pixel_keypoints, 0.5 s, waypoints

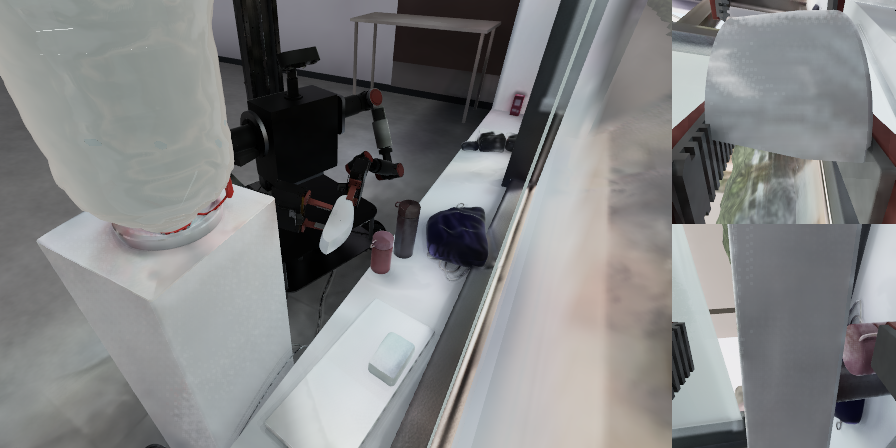R -29 -18 1027, 96 27 -12, -13 75 65, 70. L 39 -63 1098, -25 61 -75, -13 74 65, 36. Camera 1239, 0 -80 -60

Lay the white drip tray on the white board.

R458478501500478504495510499 L521438500512476494513462506
